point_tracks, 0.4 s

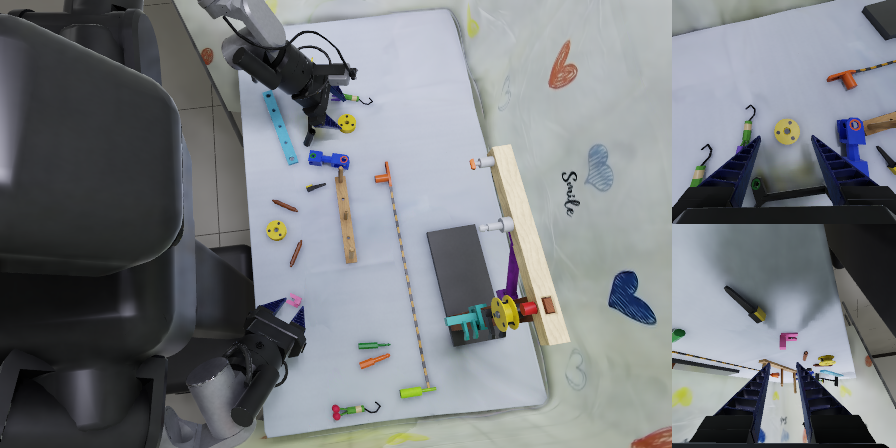R -92 174 896, 26 -29 92, -90 -42 13, 39. L 12 -269 1028, 64 29 71, -14 95 -27, 76. Camera 970, 0 -27 -96
0: (268.9, 336.5, 0.786)
1: (304.7, 312.7, 0.893)
2: (279.9, 300.1, 0.900)
10: (306.8, 86.8, 0.943)
11: (338.2, 130.5, 1.015)
12: (343.7, 95.5, 1.041)

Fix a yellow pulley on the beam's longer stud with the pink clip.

0: (273.9, 333.5, 0.808)
1: (306.4, 309.7, 0.916)
2: (284.4, 298.9, 0.922)
10: (311.2, 93.4, 0.962)
11: (341.8, 134.8, 1.036)
12: (346.9, 102.1, 1.060)
